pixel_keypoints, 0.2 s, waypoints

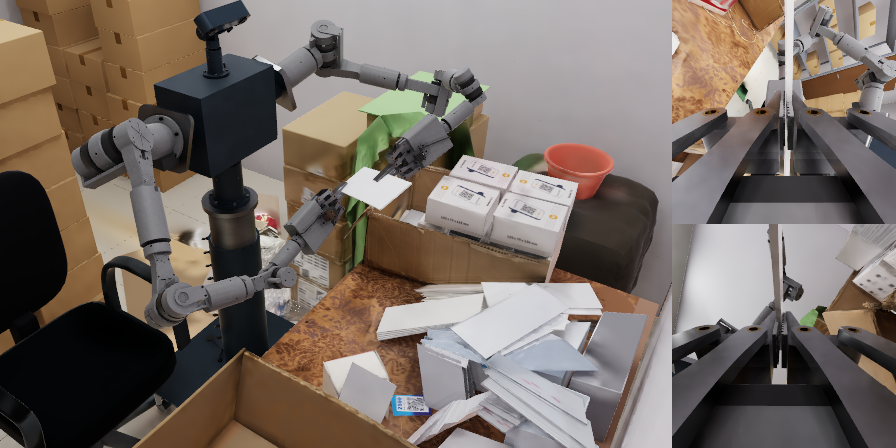R 17 -92 1614, 54 -67 51, 53 74 41, 2. L 110 -110 1526, -76 63 -16, -53 -74 -40, 1. Camera 1091, 0 -83 -56

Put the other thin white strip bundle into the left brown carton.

R481493500503439499510454501 L581388500544429501546436499
